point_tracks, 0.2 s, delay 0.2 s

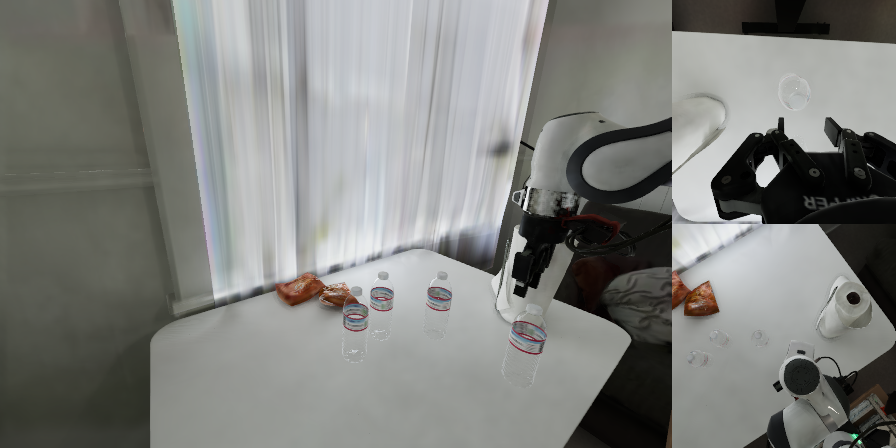R 410 138 581, -2 95 31, -81 17 -56, 58. Camera 533, 1 -96 -30
0: (540.4, 235.7, 0.544)
1: (533.7, 282.7, 0.603)
2: (518.6, 293.6, 0.559)

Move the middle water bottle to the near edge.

0: (469.8, 221.1, 0.642)
1: (470.7, 263.0, 0.700)
2: (453.5, 270.9, 0.656)
